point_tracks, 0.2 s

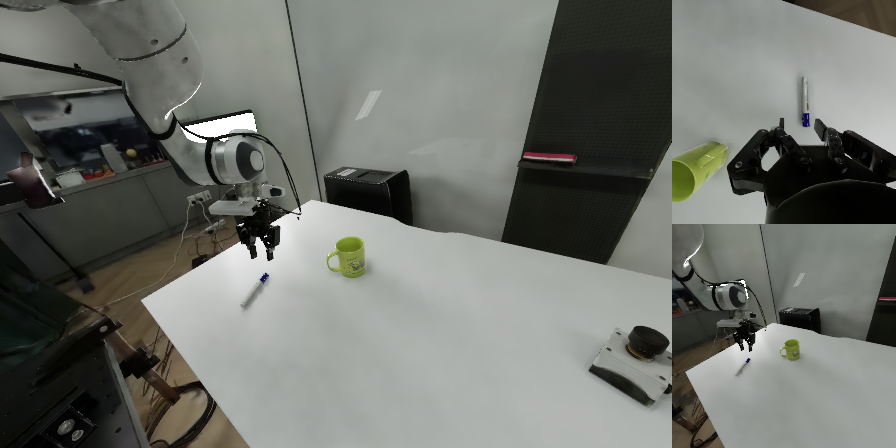R -217 95 718, 6 97 25, -92 -4 39, 57. Camera 508, -14 -86 -49
0: (256.0, 216.5, 0.688)
1: (272.7, 257.6, 0.703)
2: (251.6, 255.2, 0.733)

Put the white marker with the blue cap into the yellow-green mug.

0: (258.1, 226.4, 0.734)
1: (271.3, 266.0, 0.739)
2: (250.2, 263.9, 0.764)
